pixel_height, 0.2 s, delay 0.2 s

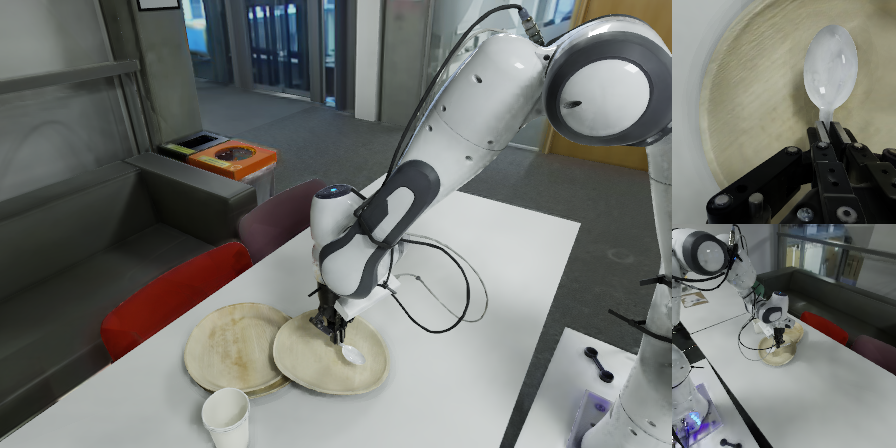R 5 663 642, 3 100 -3, -76 1 -65, 8. Camera 727, 0 51 86, 100 0 0

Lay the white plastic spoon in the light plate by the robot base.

R333347043499499504494
